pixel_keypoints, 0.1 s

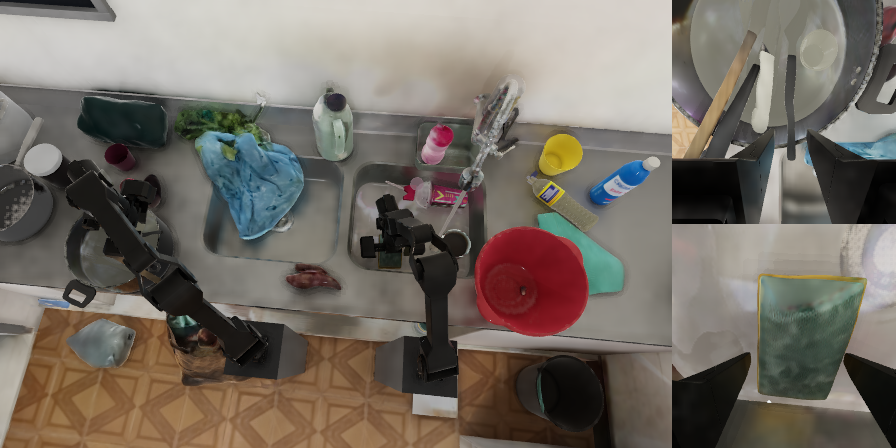R 168 94 1254, 4 41 91, 100 -6 -1, 86. L -486 10 1003, -8 32 94, 10 -94 32, 30. Camera 1240, -1 -33 -94

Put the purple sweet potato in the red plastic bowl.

R557523500538546500569543500 L285481500309490501303522499
